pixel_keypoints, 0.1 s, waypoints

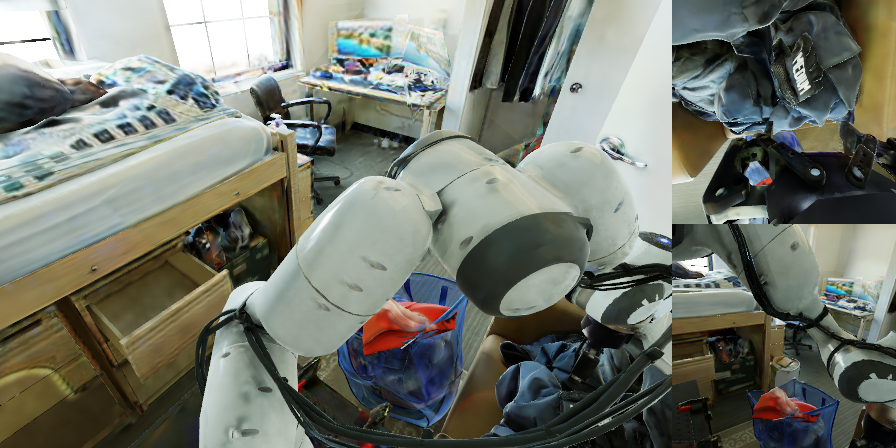R 530 311 739, 2 83 55, -73 39 -57, 89. Camera 1526, 0 -81 -59

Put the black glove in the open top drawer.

R783669495762694505752750491
